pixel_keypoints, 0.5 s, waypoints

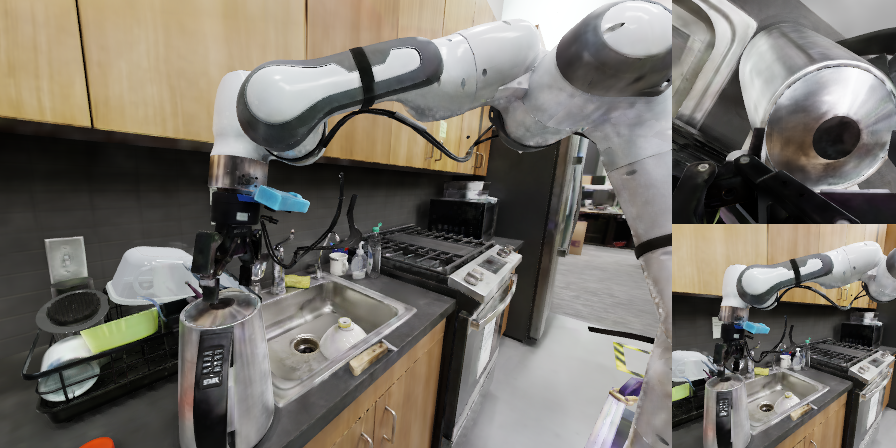R -177 114 417, -9 100 4, -19 3 -98, 89. Camera 558, 3 -98 -17

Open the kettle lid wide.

R398504503412598506369630496
